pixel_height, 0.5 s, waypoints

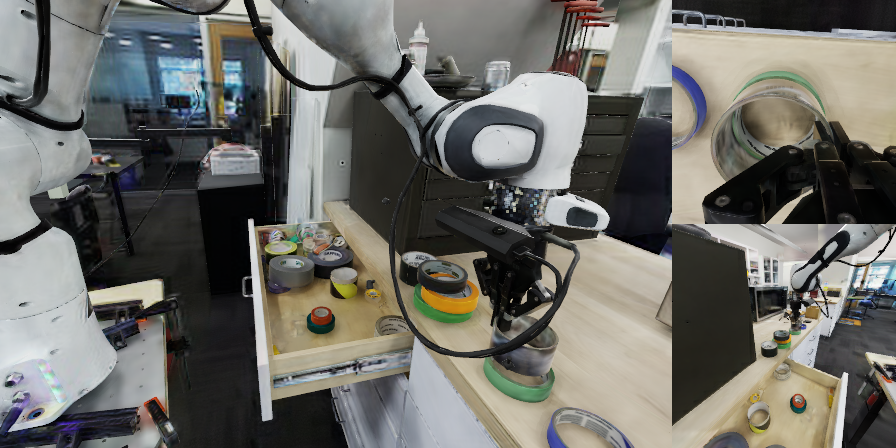R 262 313 415, 1 100 -3, -31 3 95, 3. Camera 388, 1 36 93, 100 -2 0

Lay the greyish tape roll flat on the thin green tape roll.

R504326067503499501498
